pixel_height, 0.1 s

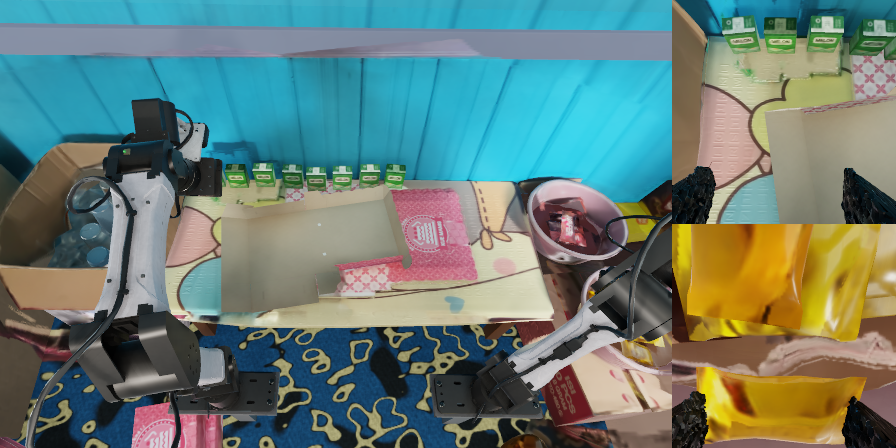R 599 814 321, -2 100 0, -27 0 -96, 66. L -252 590 487, 0 82 57, 100 0 -1, 64. Camera 854, 1 83 55, 100 -1 0

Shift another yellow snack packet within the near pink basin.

R603308041499501498498 L202181264500500500499
